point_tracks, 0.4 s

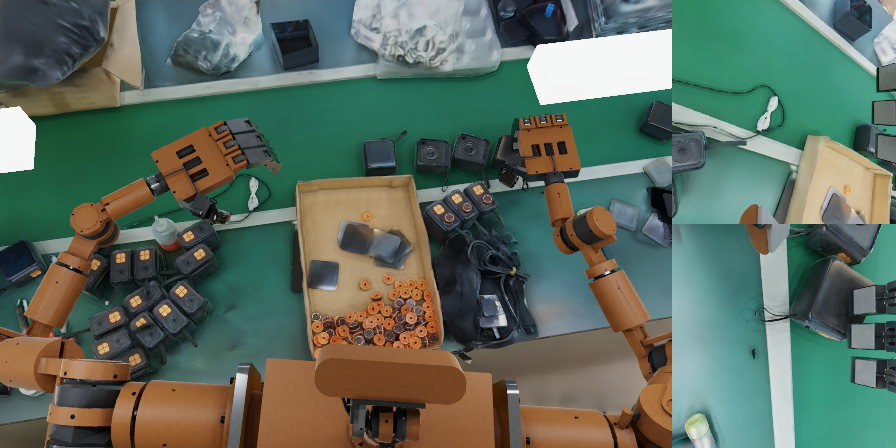R 462 -137 1442, 0 56 83, -78 52 -35, 83, tips -129 -42 140, -185 -135 128, -164 -166 126, -139 -192 113. L -236 -64 1259, -11 41 91, 21 -88 42, 114, tips -133 41 141, -208 171 111, -182 200 110, -153 225 99. Camera 1355, 1 -39 -92
0: (530.8, 138.0, 1.343)
1: (530.7, 160.5, 1.460)
2: (503.7, 180.1, 1.424)
3: (-0.129, -0.042, 0.140)
4: (-0.185, -0.135, 0.128)
5: (-0.164, -0.166, 0.126)
6: (-0.139, -0.192, 0.113)
10: (226.2, 168.3, 1.150)
11: (238.1, 169.7, 1.287)
12: (220.9, 221.8, 1.230)
13: (-0.133, 0.041, 0.141)
14: (-0.208, 0.171, 0.111)
15: (-0.182, 0.200, 0.110)
16: (-0.153, 0.225, 0.099)

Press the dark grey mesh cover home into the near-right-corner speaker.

0: (528.1, 140.1, 1.351)
1: (528.6, 162.8, 1.468)
2: (501.2, 181.6, 1.433)
5: (-0.165, -0.167, 0.126)
10: (226.2, 168.3, 1.150)
11: (238.1, 169.8, 1.287)
12: (220.9, 221.6, 1.231)
13: (-0.134, 0.041, 0.141)
16: (-0.154, 0.225, 0.099)
